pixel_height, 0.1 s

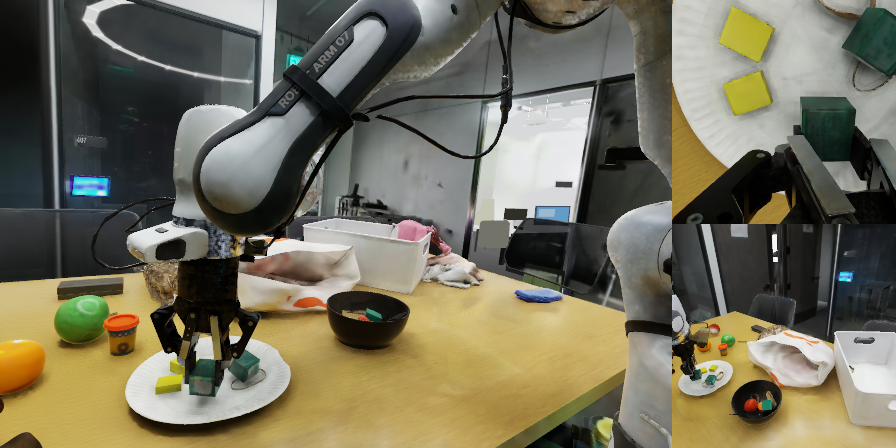R -157 274 425, -2 100 0, 100 2 1, 35. Camera 320, 1 13 99, 100 -7 0

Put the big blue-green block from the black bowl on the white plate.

R196381034500501499465
